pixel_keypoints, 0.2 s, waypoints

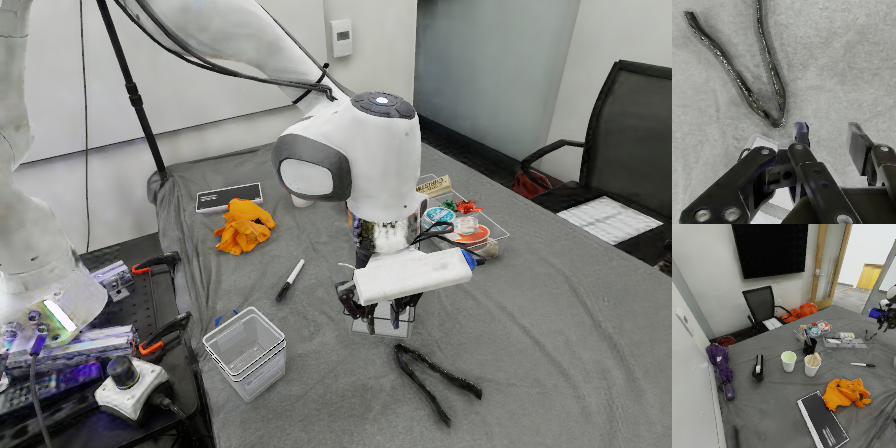R 72 153 625, 7 83 56, -97 18 -14, 31. Camera 610, -7 -82 -56

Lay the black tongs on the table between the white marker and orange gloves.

R576582506597651524547684490
